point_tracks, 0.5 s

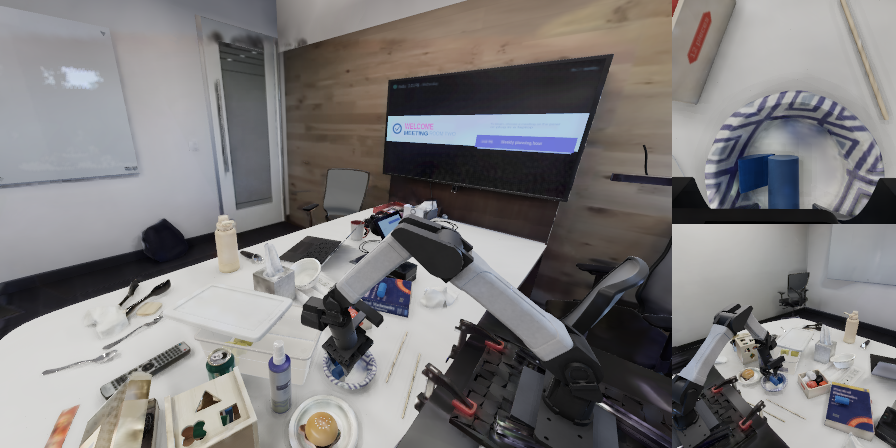R 11 385 729, 18 74 65, 69 37 -62, 46. Camera 648, 3 -94 -34
0: (331.6, 347.0, 0.651)
1: (331.8, 358.5, 0.750)
2: (349.1, 375.8, 0.708)

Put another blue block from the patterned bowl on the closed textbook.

0: (331.9, 351.0, 0.658)
1: (332.0, 362.7, 0.755)
2: (349.3, 379.7, 0.714)
